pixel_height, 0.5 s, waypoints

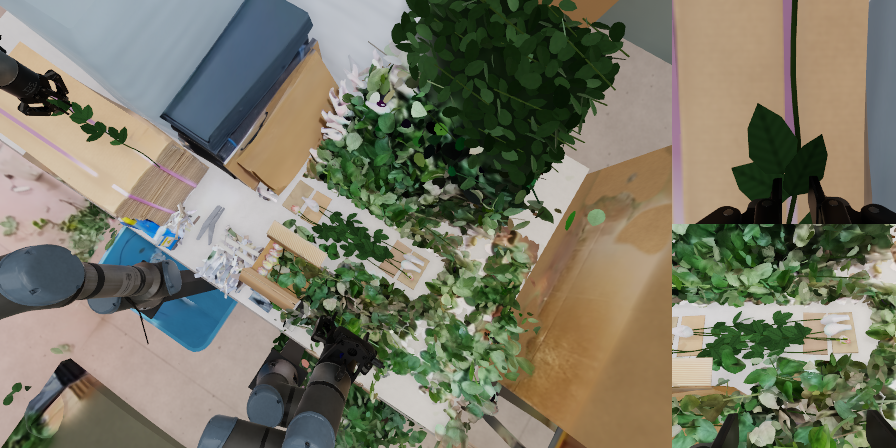R 38 760 -153, 26 87 41, 84 0 -54, 87. L -761 807 430, -2 100 1, 56 0 83, 22. Camera 1186, 0 99 12, 100 0 0

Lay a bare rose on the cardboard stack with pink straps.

L048094333497502500499
